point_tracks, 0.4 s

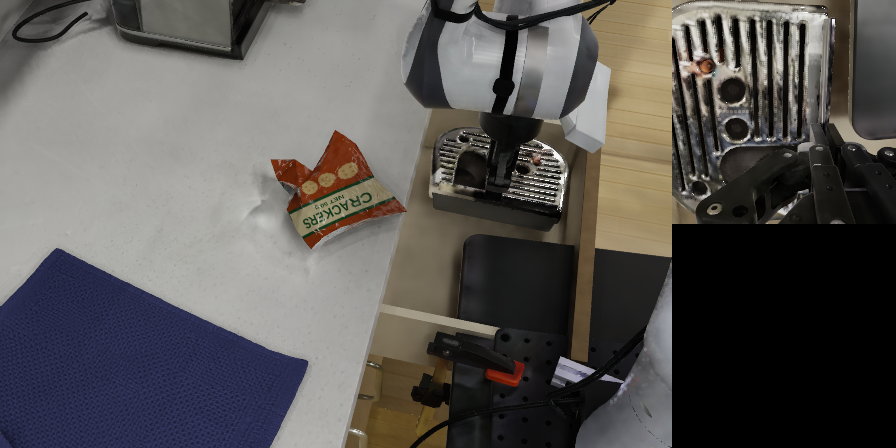R 204 -44 1085, -2 64 76, -23 74 -63, 6. Camera 968, 0 -63 -77
0: (510.5, 121.1, 0.993)
1: (495.4, 182.6, 1.093)
2: (493.2, 197.0, 1.077)

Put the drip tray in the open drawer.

0: (507.9, 145.5, 1.040)
1: (494.5, 200.3, 1.141)
2: (492.9, 211.6, 1.130)
